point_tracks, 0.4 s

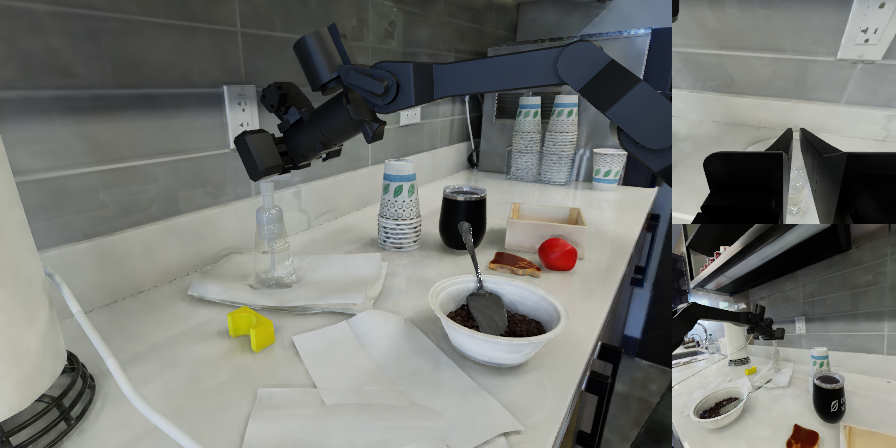R -112 -87 607, -73 29 61, 55 -28 79, 7. Camera 302, -3 -95 -31
0: (318.4, 133.7, 0.533)
1: (257.0, 168.8, 0.596)
2: (269.0, 165.8, 0.617)

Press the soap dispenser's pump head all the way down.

0: (319.5, 154.0, 0.541)
1: (260.4, 186.1, 0.607)
2: (269.2, 183.5, 0.623)
